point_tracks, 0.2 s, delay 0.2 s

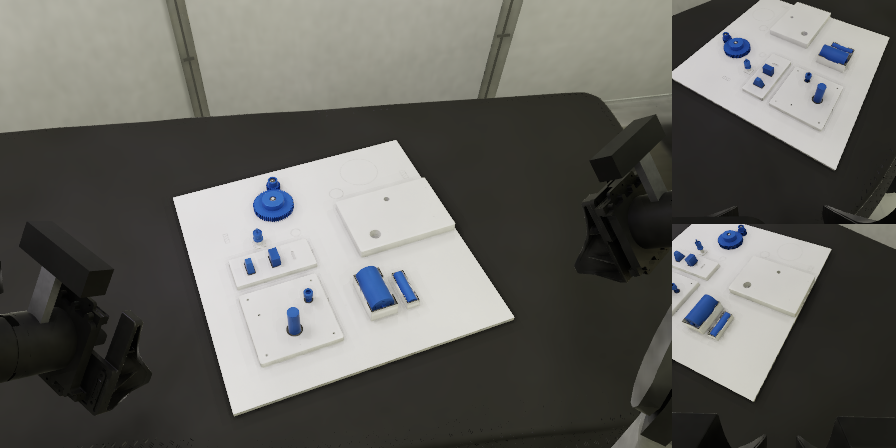R 302 45 743, -50 11 86, 71 -52 47, 25. L -230 143 662, 49 -1 87, 78 45 -43, 73. Camera 711, -1 -66 -75
0: (690.3, 255.4, 0.639)
1: (580.8, 272.1, 0.732)
2: (600.3, 251.5, 0.753)
10: (11.6, 385.6, 0.557)
11: (146.8, 384.3, 0.642)
12: (91.6, 336.2, 0.682)

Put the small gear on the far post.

done
